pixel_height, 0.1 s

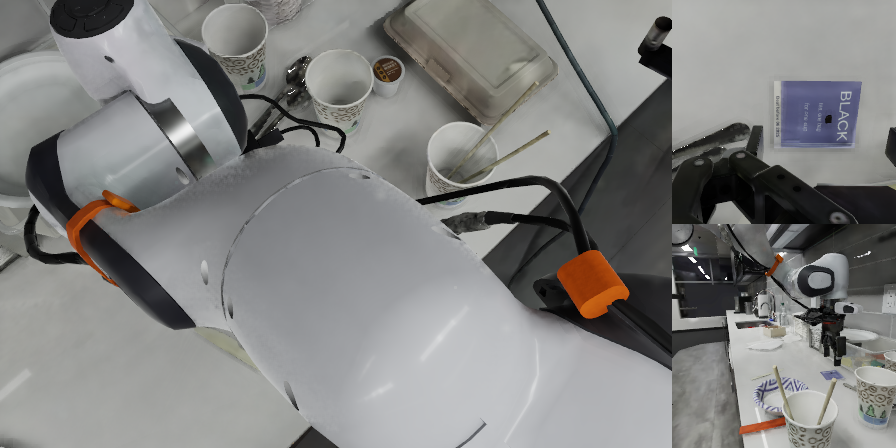R -188 710 307, 1 100 0, -86 1 -52, 89. Camera 768, 0 95 33, 100 0 0

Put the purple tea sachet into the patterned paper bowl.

R200185040500500500500
